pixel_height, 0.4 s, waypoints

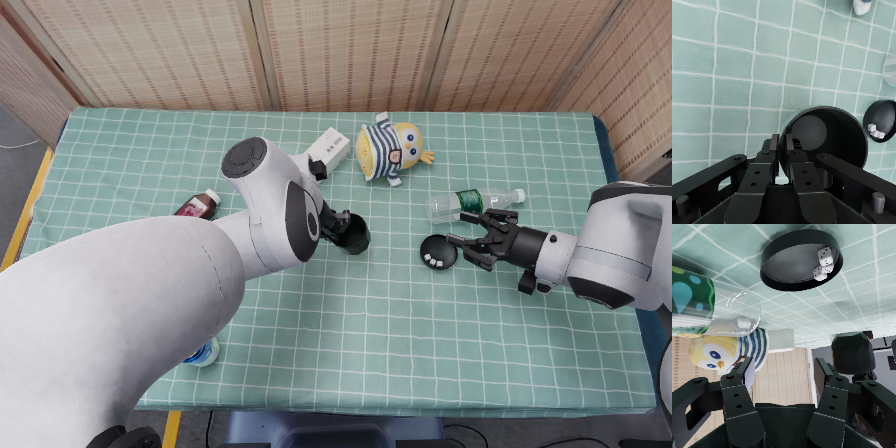R 244 751 302, -77 41 48, -57 -12 -81, 53. L -16 757 292, 33 94 3, 94 -33 7, 5. Camera 865, -1 92 38, 100 1 0

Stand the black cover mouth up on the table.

R460235077497528483473 L328240077498499535495
